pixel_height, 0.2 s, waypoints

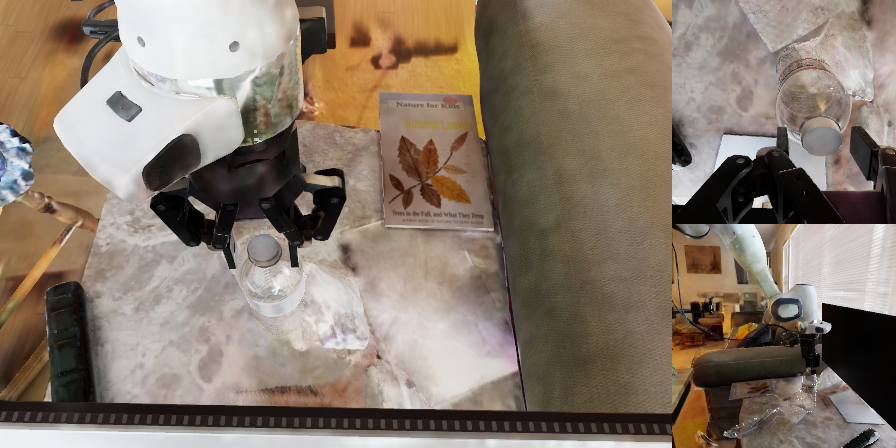R -61 384 172, 0 99 -14, 100 1 5, 50. Camera 575, 0 89 46, 100 0 0

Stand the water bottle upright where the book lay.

R263251192500500500499
